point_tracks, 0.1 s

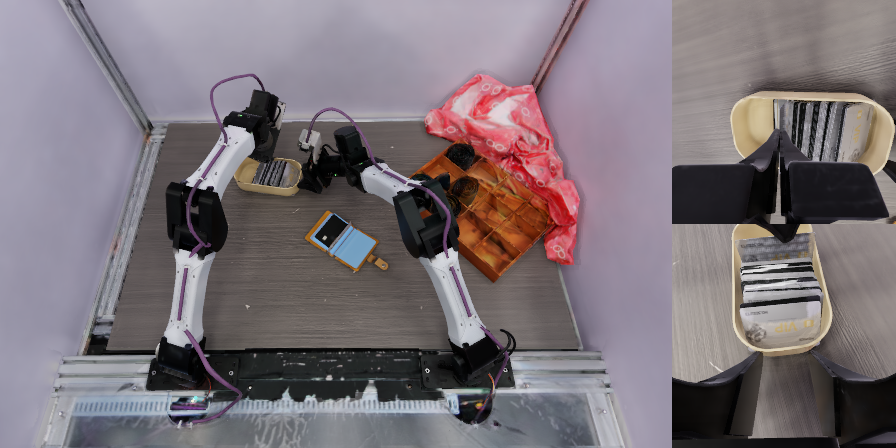R -91 -130 1134, -88 -1 47, 26 -84 48, 50. L -205 -183 1122, -8 -5 100, 95 28 9, 1. Camera 966, -2 -49 -87
0: (341.7, 174.9, 1.077)
1: (299.5, 187.1, 1.117)
2: (307.1, 167.4, 1.151)
10: (256.2, 151.9, 1.003)
11: (264.9, 158.5, 1.123)
12: (257.5, 156.2, 1.121)

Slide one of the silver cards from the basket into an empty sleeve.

0: (341.7, 175.0, 1.077)
1: (299.5, 187.1, 1.117)
2: (307.2, 167.4, 1.151)
10: (254.3, 154.5, 1.014)
11: (260.2, 161.0, 1.134)
12: (253.0, 158.6, 1.131)
